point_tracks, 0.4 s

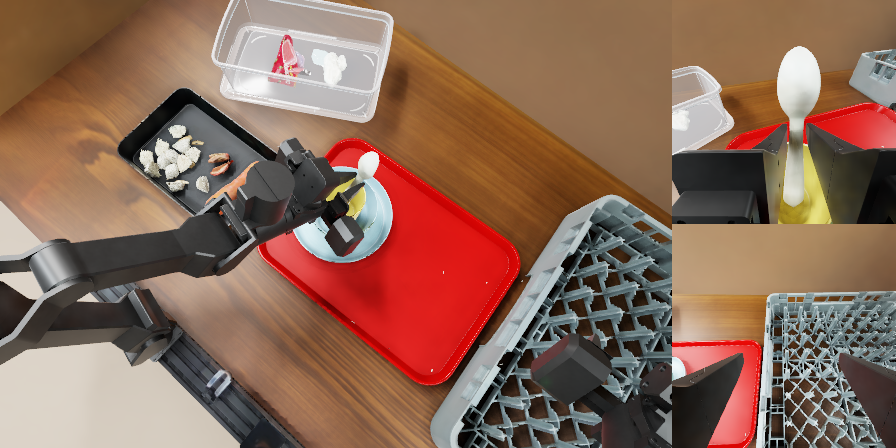R 306 154 446, 47 -37 80, 77 61 -18, 86. L 27 -67 673, 77 -38 51, 55 79 -25, 14. Camera 762, 1 -31 -95
0: (642.5, 467.3, 0.350)
1: (586.2, 338.8, 0.455)
2: (677.6, 407.5, 0.437)
10: (290.0, 209.1, 0.612)
11: (359.6, 189.7, 0.669)
12: (347.5, 173.2, 0.677)

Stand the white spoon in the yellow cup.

0: (642.5, 467.3, 0.350)
1: (586.2, 338.8, 0.455)
2: (677.5, 407.4, 0.437)
10: (289.3, 215.9, 0.633)
11: (354.3, 193.3, 0.692)
12: (347.3, 183.8, 0.697)
